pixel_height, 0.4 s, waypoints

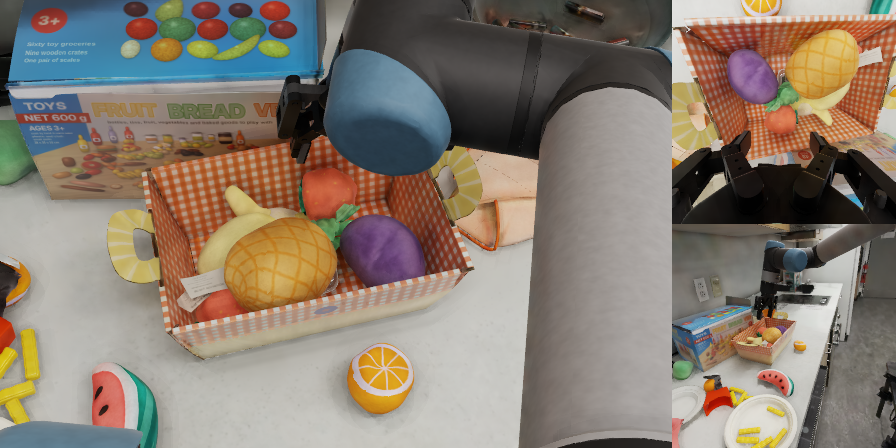R 6 639 522, -21 97 13, -97 -20 -12, 72. Camera 775, 0 82 57, 100 0 0

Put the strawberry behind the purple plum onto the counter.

R329191066499501496501
